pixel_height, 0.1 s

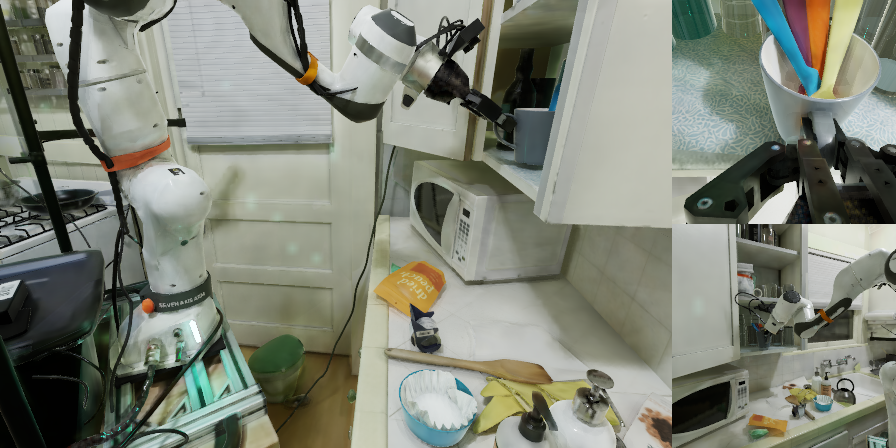R 331 66 679, 83 53 -16, -18 -2 -98, 15. Camera 512, 0 37 93, 100 1 0

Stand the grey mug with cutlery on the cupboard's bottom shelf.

R512131432501497497485
